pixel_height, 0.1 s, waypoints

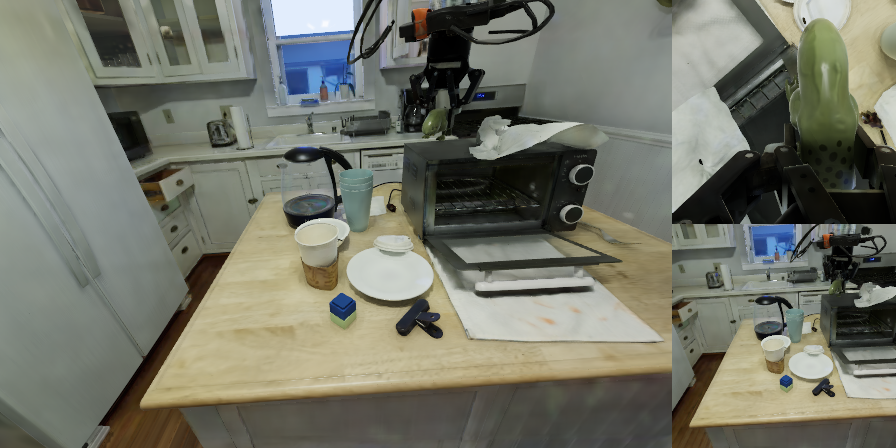R 214 72 576, -2 100 1, -78 -2 62, 42. Camera 350, -3 46 89, 100 7 0

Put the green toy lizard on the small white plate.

R436123283499515497460
